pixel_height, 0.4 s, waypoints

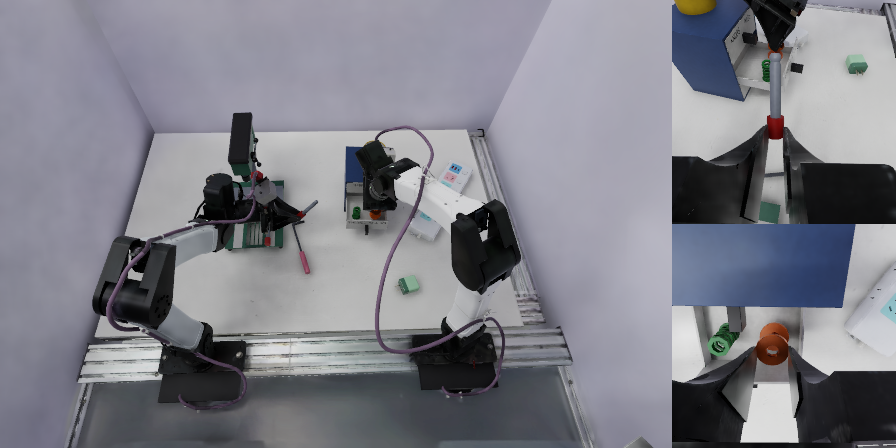R 118 841 553, 1 87 49, 100 0 -1, 31. L -96 789 493, 97 14 22, 22 0 -98, 15. Camera 954, 1 86 51, 100 -1 0

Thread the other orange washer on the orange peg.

R376207107501500500469 L295214165500500500485
